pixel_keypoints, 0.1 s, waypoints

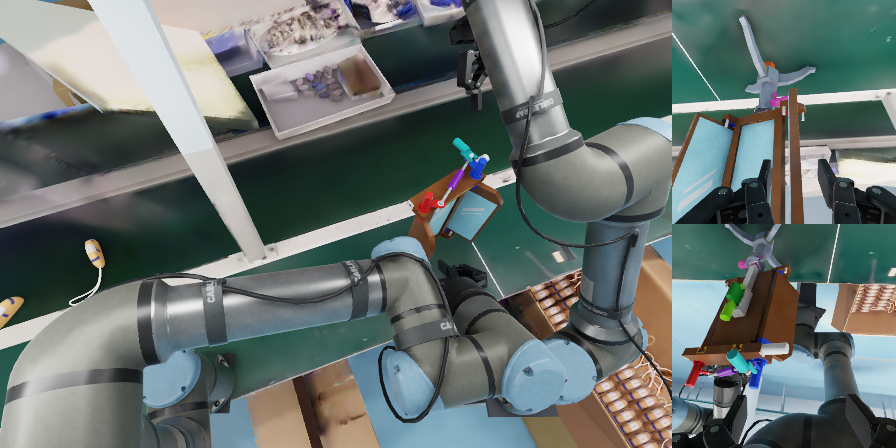R 298 -211 685, 12 96 24, 95 -18 23, 88. L 181 87 722, -17 -29 94, -97 23 -10, 47. Camera 1008, -2 -46 -89

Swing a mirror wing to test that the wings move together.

R660224500636334500685325500 L620608506579569507602561504
